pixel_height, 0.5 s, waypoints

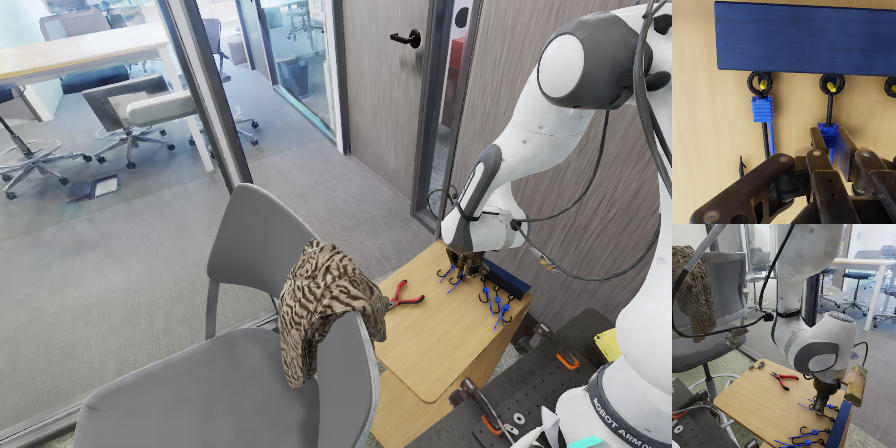R 306 801 617, -4 100 -3, 64 1 -76, 14. Camera 840, -6 67 74, 100 9 0

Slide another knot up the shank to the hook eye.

R467272039501500500486
